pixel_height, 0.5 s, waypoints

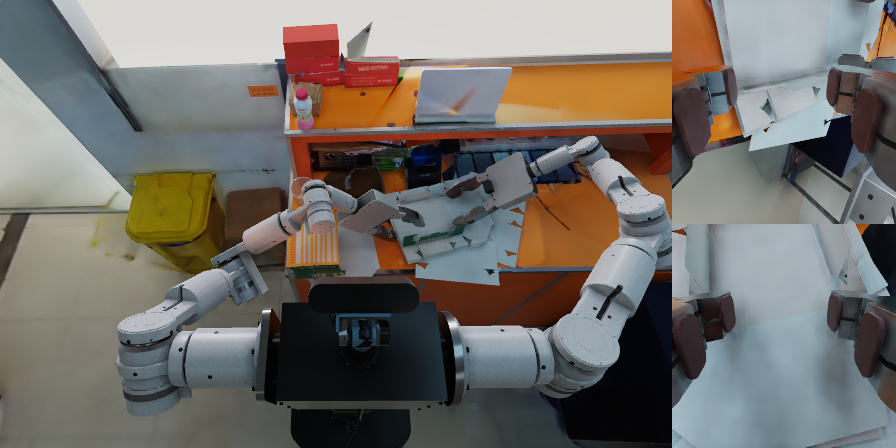R 404 1224 709, -67 75 -3, -3 0 100, 101. L 218 1183 603, 65 75 11, 74 -66 13, 102. Camera 1280, -2 88 47, 100 2 0

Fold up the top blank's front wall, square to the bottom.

R454209054500500500499 L407231098500500500500
